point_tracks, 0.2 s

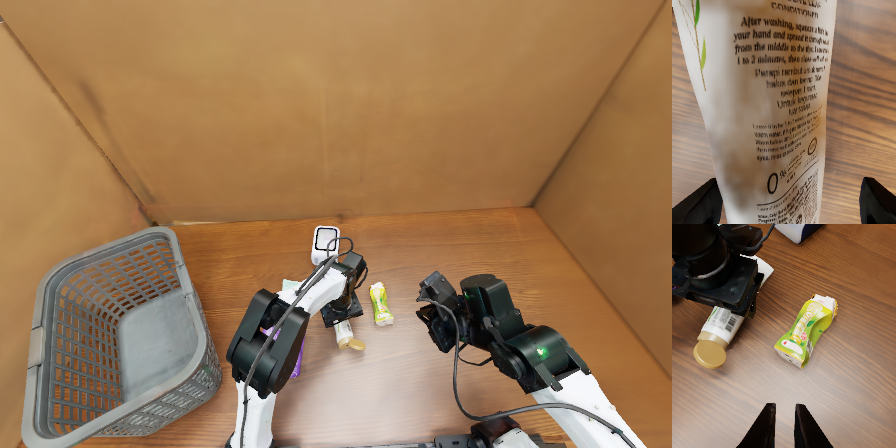R 191 196 635, -41 8 91, 78 -47 40, 11. L 16 273 841, 5 64 76, 94 -29 18, 64. Camera 851, -2 -67 -74
0: (468.7, 326.6, 0.527)
1: (418.6, 317.9, 0.629)
2: (427.9, 309.5, 0.641)
10: (340.2, 299.9, 0.749)
11: (355.0, 313.4, 0.849)
12: (328.0, 323.3, 0.833)

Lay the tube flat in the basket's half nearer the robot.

0: (468.6, 326.5, 0.527)
1: (418.5, 317.7, 0.629)
2: (427.7, 309.5, 0.642)
10: (339.5, 305.0, 0.763)
11: (351.3, 320.3, 0.859)
12: (328.0, 329.0, 0.843)
